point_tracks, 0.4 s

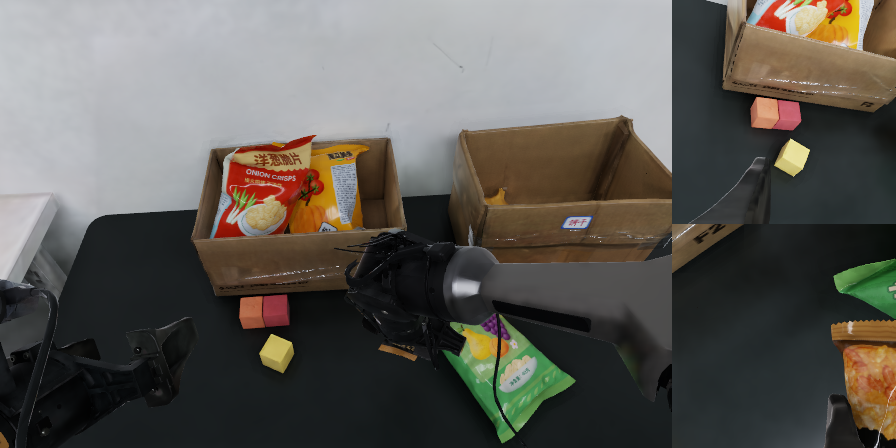R 94 139 616, 21 43 88, 85 36 -38, 41. L -172 102 406, 27 -22 94, 92 -23 -32, 100. Camera 656, -4 -67 -74
0: (400.7, 306.4, 0.511)
1: (387.6, 322.1, 0.628)
2: (431.3, 343.5, 0.605)
10: (0.5, 432.7, 0.294)
11: (190.7, 333.0, 0.387)
12: (78.9, 354.7, 0.426)

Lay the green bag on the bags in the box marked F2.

0: (443.7, 275.2, 0.499)
1: (419.1, 294.8, 0.617)
2: (465.0, 311.8, 0.598)
10: (67.1, 343.5, 0.308)
11: (239.4, 278.6, 0.401)
12: (132.4, 317.8, 0.441)
